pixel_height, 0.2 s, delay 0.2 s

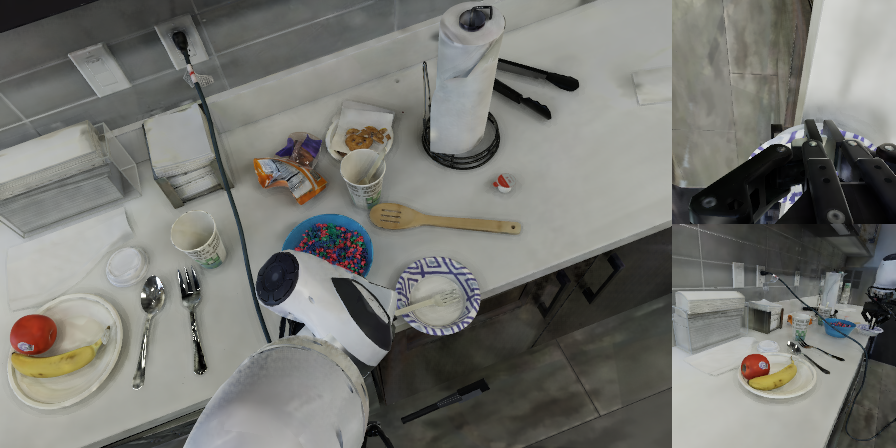R -17 886 305, 37 92 15, -38 0 92, 10. Camera 954, -11 87 49, 99 12 0

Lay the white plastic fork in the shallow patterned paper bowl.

R388315059499500500527
